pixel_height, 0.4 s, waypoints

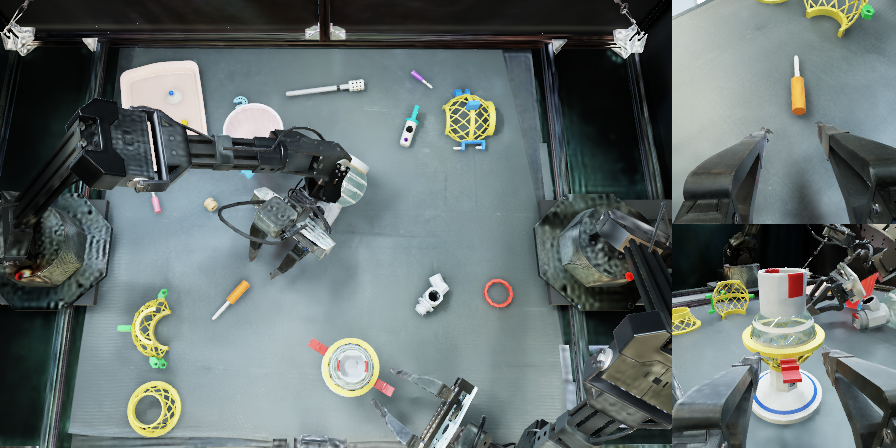R 83 844 -18, -82 -8 56, 56 -1 83, 45. L -113 890 180, -55 52 -65, -77 -1 64, 34. Camera 934, 1 96 27, 100 -1 0

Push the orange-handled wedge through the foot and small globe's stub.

R387388090500500500499 L261263041501502498499
